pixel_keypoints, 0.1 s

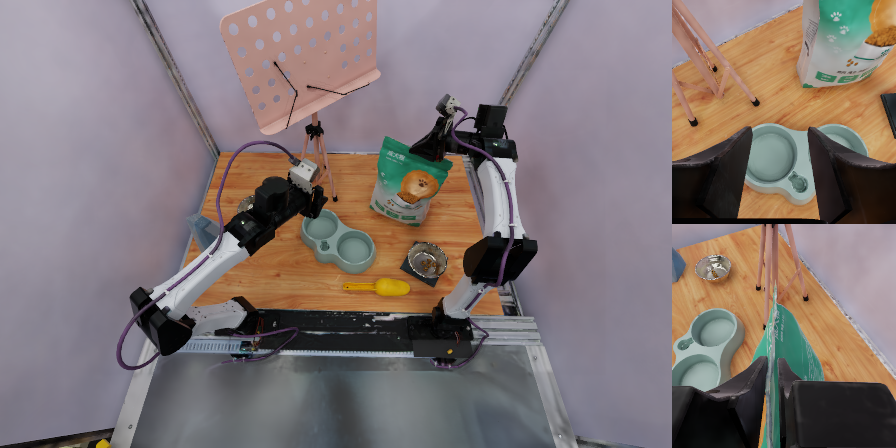R 226 -220 803, -85 -27 45, 48 -75 46, 9. L -52 -85 793, 57 -52 63, 80 51 -30, 50. Camera 941, -1 -51 -86

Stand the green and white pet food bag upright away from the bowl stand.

R623393496577386499580380495 L441499480482477480461456485
